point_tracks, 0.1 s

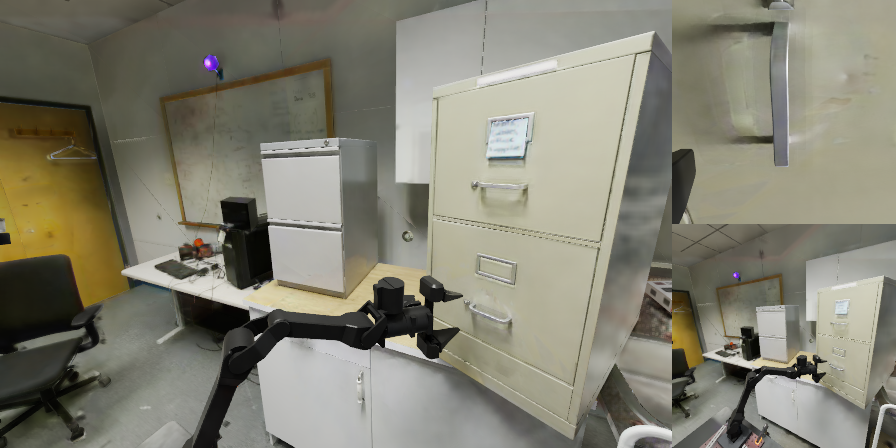R 289 214 662, 97 -7 24, -2 -98 -21, 86. Camera 614, -5 -97 -24
0: (411.1, 320.6, 0.634)
1: (454.7, 332.7, 0.673)
2: (458.1, 292.6, 0.651)

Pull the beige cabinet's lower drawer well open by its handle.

0: (413.5, 320.5, 0.634)
1: (457.0, 330.1, 0.673)
2: (460.2, 295.2, 0.653)
